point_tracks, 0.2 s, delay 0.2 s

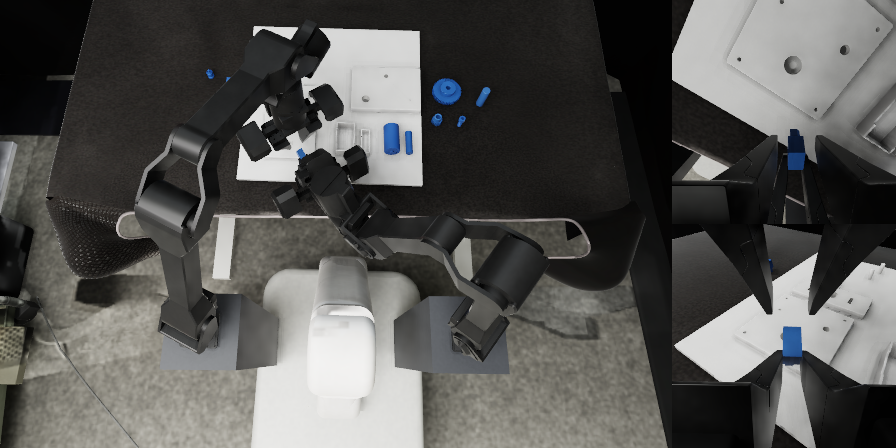R -60 -120 845, -47 -63 62, 86 -50 15, 9. L -78 -156 826, 1 29 96, 86 -50 14, 24. Camera 838, 0 -29 -96
0: (334.2, 198.5, 0.770)
1: (298.6, 165.6, 0.842)
2: (311.6, 158.5, 0.847)
10: (287.9, 106.8, 0.711)
11: (305.2, 136.2, 0.829)
12: (285.0, 147.1, 0.823)

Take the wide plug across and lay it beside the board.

0: (334.2, 198.4, 0.770)
1: (299.7, 164.9, 0.843)
2: (310.4, 159.1, 0.846)
10: (292.2, 116.0, 0.726)
11: (304.2, 146.5, 0.842)
12: (293.4, 152.3, 0.839)
